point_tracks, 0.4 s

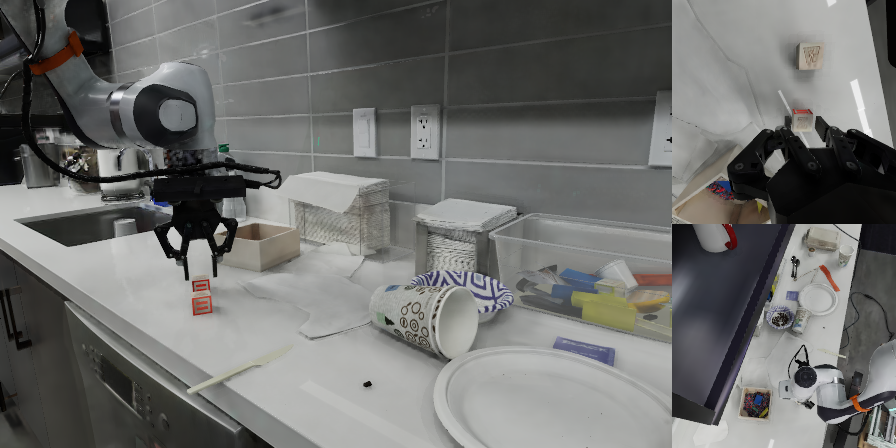R -239 85 793, 2 98 22, -95 8 -30, 44. Camera 288, -3 -97 -22
0: (195.2, 205.4, 0.766)
1: (219.6, 270.0, 0.803)
2: (182.0, 274.3, 0.783)

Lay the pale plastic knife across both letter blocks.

0: (193.5, 164.0, 0.704)
1: (219.6, 237.2, 0.734)
2: (178.9, 238.9, 0.726)
